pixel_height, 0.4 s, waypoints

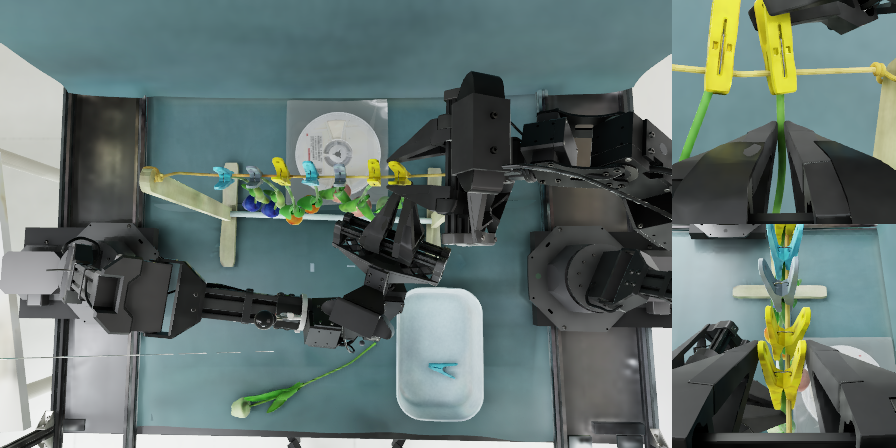R 52 500 106, -80 60 4, 3 -2 100, 24. L 64 576 96, 18 -56 80, 91 -22 -36, 3. Camera 975, -3 99 10, 100 3 0

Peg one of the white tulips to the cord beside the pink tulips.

R400172476501501500501 L404194400500500500497
